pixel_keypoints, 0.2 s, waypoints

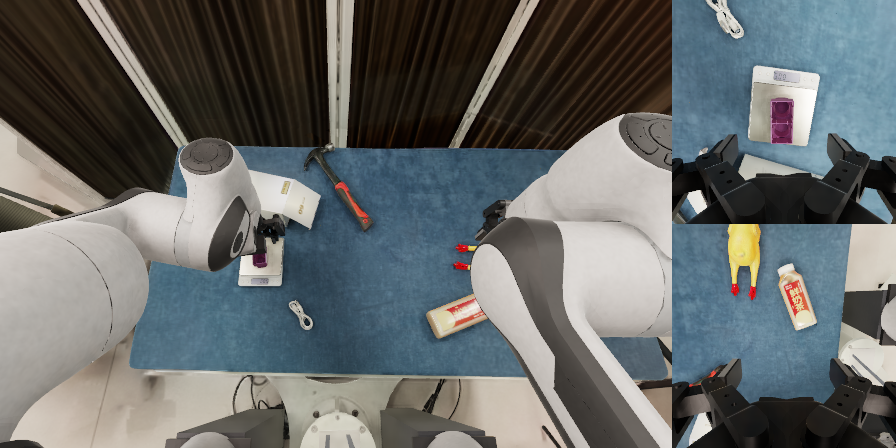R 240 65 574, -3 39 92, -1 92 -39, 85. L -180 38 779, -2 40 92, -99 11 -8, 85. Camera 856, 1 -40 -92

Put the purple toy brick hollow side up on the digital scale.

L406490501392529501444520500
